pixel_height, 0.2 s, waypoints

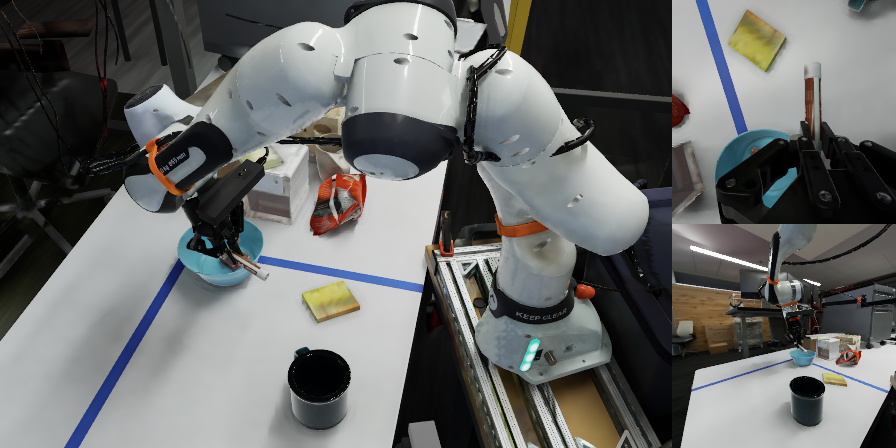R -191 841 864, 30 95 -3, -53 14 -83, 17. Camera 987, 0 66 75, 100 0 0

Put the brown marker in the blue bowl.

R226248127491485483483
